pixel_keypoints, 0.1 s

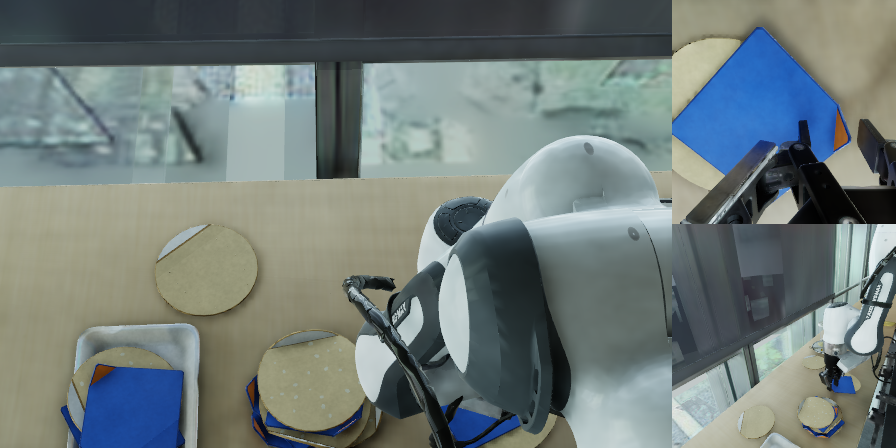R 123 182 1289, -1 54 84, -96 -25 15, 40. Camera 1211, 0 -53 -85

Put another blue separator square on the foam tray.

R610659502627739502575715503
